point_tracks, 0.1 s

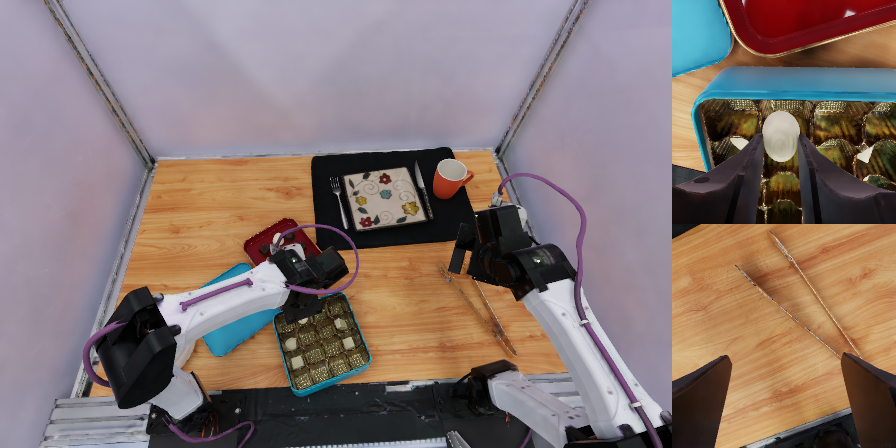R 304 95 767, 20 -3 98, 95 24 -19, 84. L -79 201 818, -15 26 95, 94 -27 22, 25. Camera 874, 1 -55 -83
0: (491.2, 278.5, 0.650)
1: (453.9, 262.2, 0.777)
2: (504.2, 275.3, 0.757)
10: (304.2, 310.6, 0.703)
11: (310.6, 309.1, 0.822)
12: (291.4, 315.7, 0.813)

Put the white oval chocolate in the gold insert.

0: (491.2, 278.5, 0.650)
1: (453.9, 262.1, 0.777)
2: (504.1, 275.2, 0.757)
10: (306.3, 313.0, 0.719)
11: (310.4, 311.5, 0.837)
12: (296.7, 316.1, 0.830)
